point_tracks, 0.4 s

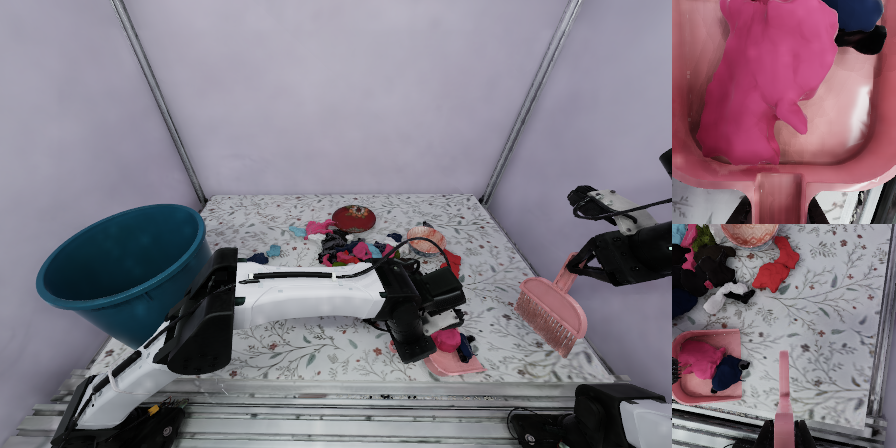R 391 67 394, -9 37 93, 98 -13 14, 8. L 162 256 522, 32 68 66, 23 62 -75, 25. Camera 579, -1 -77 -64
0: (686.2, 244.1, 0.283)
1: (573.8, 267.4, 0.392)
2: (588.4, 264.8, 0.396)
10: (404.5, 321.5, 0.442)
11: (417.6, 356.1, 0.505)
12: (407.7, 334.8, 0.539)

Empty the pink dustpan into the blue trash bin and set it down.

0: (680.1, 247.8, 0.285)
1: (568.3, 267.8, 0.394)
2: (577.5, 264.6, 0.399)
10: (404.6, 321.5, 0.442)
11: (414.7, 349.8, 0.514)
12: (410.4, 340.4, 0.529)
